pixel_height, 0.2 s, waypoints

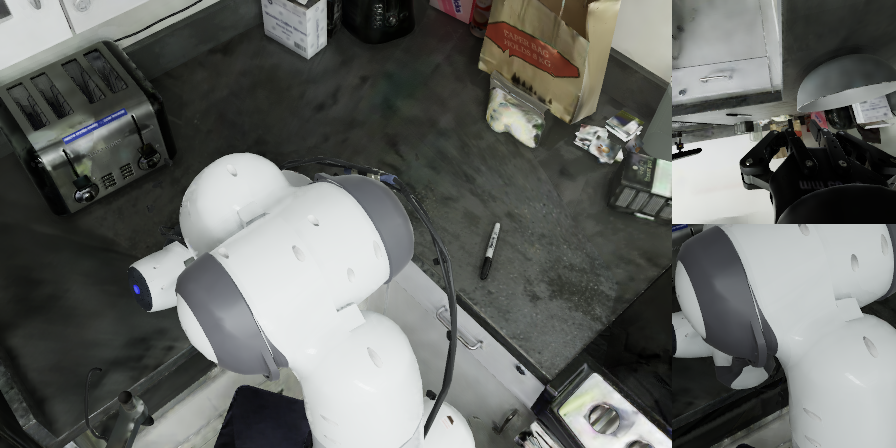R -69 1010 678, 61 49 62, -64 -16 76, 36. Camera 1112, 0 83 56, 100 0 0

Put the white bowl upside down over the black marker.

R305230074501499502499
